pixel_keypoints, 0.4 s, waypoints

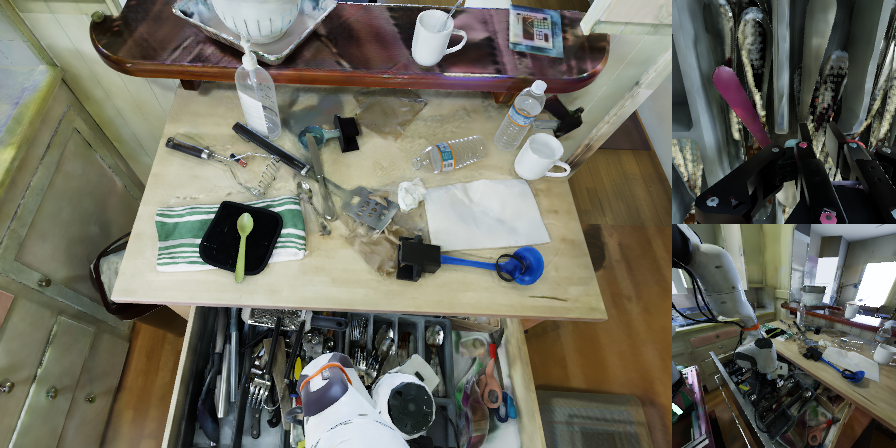R 105 382 870, 0 35 94, -100 -9 3, 21. Camera 802, 1 -46 -89

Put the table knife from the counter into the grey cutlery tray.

R562749358561745377544742377
